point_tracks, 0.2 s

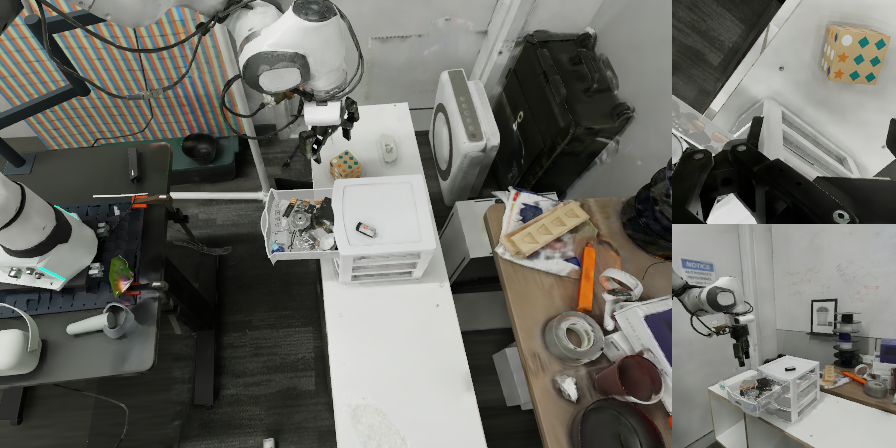R -9 -165 961, 7 49 87, 72 -63 29, 88. Camera 1263, 0 -45 -89
0: (327.4, 111.8, 0.856)
1: (314.4, 164.2, 0.945)
2: (349.4, 136.3, 0.977)

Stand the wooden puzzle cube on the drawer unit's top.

0: (345.6, 119.6, 0.943)
1: (327.8, 164.3, 1.035)
2: (361.8, 141.3, 1.065)
